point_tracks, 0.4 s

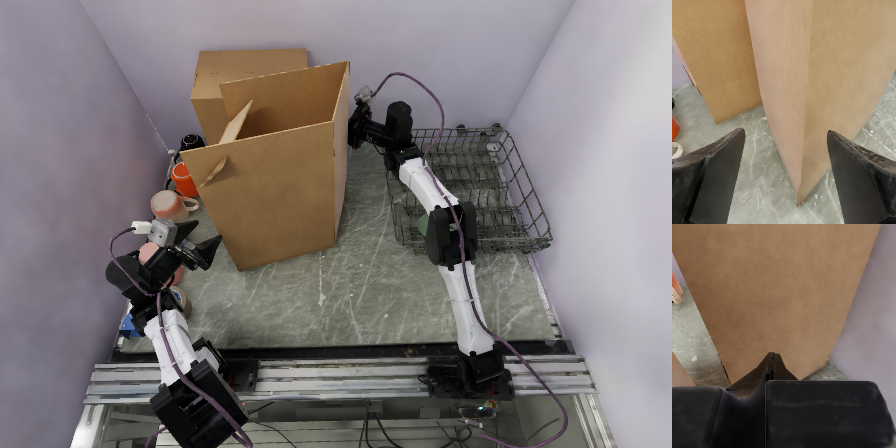R -2 -263 1031, -89 -38 24, 45 -75 48, 0. L -300 16 850, 52 -75 42, 86 45 -25, 70. Camera 956, 0 -55 -83
0: (374.9, 143.5, 1.002)
1: (333.7, 131.6, 1.027)
2: (337.0, 127.1, 1.036)
10: (167.8, 273.1, 0.800)
11: (220.2, 240.2, 0.839)
12: (189.9, 222.2, 0.861)

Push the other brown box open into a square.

0: (379.8, 150.0, 1.049)
1: (341.0, 137.4, 1.076)
2: (344.3, 133.2, 1.086)
10: (168.8, 282.9, 0.816)
11: (198.3, 237.9, 0.873)
12: (189.9, 235.7, 0.876)
